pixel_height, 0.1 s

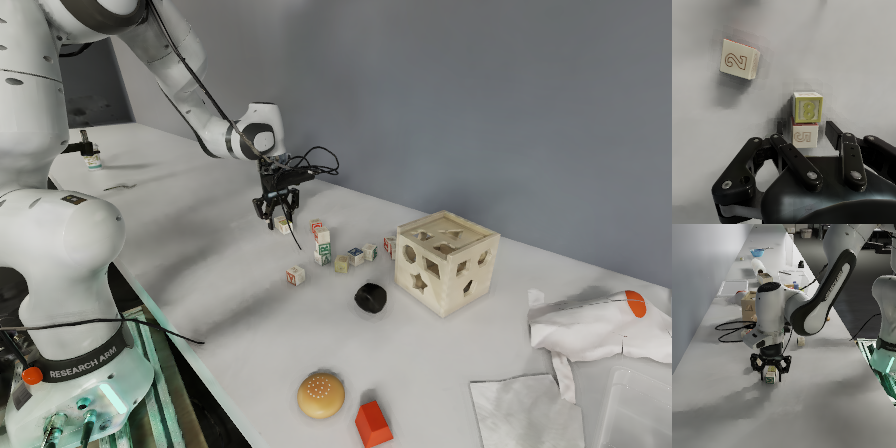R -185 446 884, 1 100 0, -80 0 -60, 60. Camera 460, -2 46 89, 100 4 0

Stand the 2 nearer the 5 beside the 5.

R280212053500502500499
